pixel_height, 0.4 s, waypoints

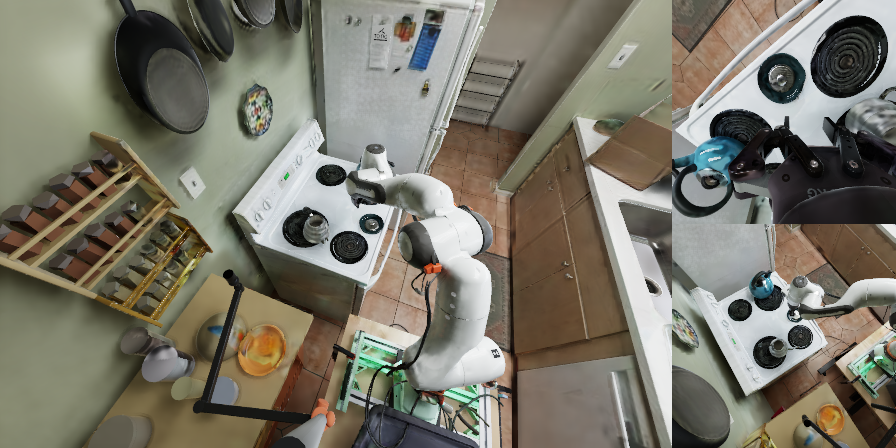R 128 919 765, -4 100 7, -84 1 -54, 57. Camera 1093, 0 82 57, 100 0 0

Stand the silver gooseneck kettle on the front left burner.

R328206168508507505499
